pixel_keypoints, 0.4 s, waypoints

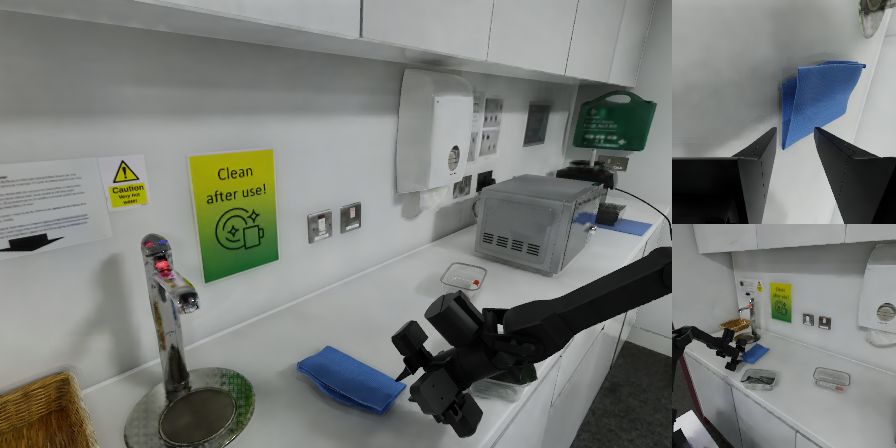R 128 292 650, -55 56 62, -58 -79 20, 35. Camera 527, 1 -95 -31

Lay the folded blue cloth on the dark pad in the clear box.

R620717504578765505561729503
